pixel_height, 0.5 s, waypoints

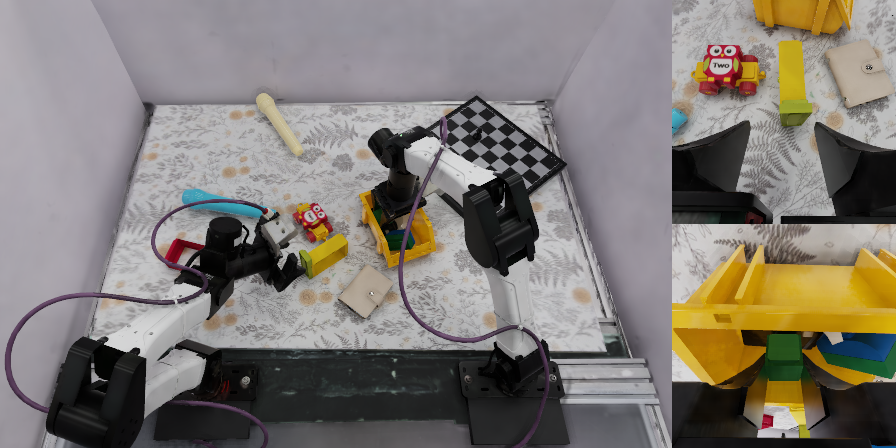R 99 902 538, 2 100 3, 39 2 -92, 31. L -101 858 415, 75 45 49, 55 -1 -84, 70. Camera 950, -1 87 50, 100 1 0

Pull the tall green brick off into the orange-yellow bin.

R384216040501502500510 L250245104431435493501
